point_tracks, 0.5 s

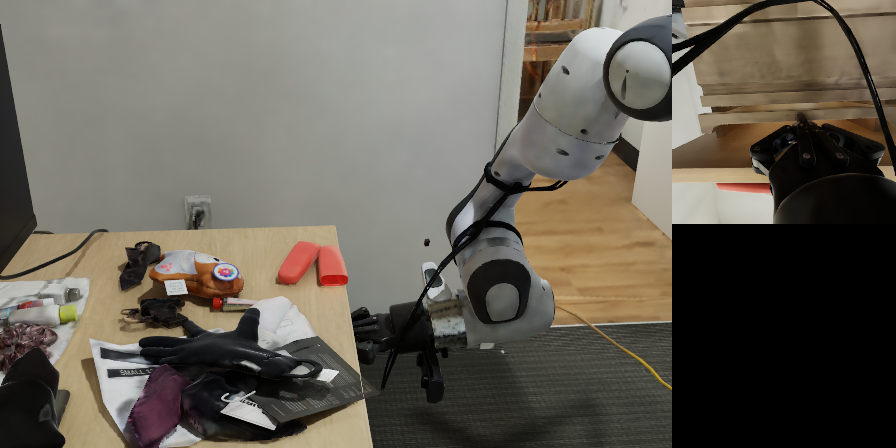R -28 178 1243, -98 18 5, 2 38 -92, 0. Camera 605, 0 -91 -42
0: (396.9, 329.4, 1.237)
1: (317.3, 340.1, 1.252)
2: (317.3, 347.0, 1.234)

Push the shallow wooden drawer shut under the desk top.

0: (392.0, 326.0, 1.238)
1: (312.5, 336.4, 1.253)
2: (312.5, 343.3, 1.234)
